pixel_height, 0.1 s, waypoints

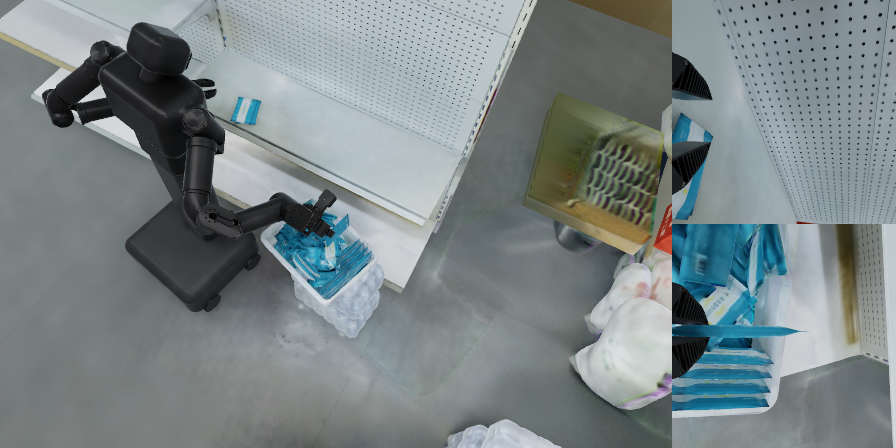R 14 1730 864, 37 90 21, 73 -15 -66, 9. L -469 1603 1458, 94 16 31, 31 4 -95, 35. Camera 1715, 2 89 46, 100 -2 0

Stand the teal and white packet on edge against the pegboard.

R323211059497469496491 L226093112505524495499
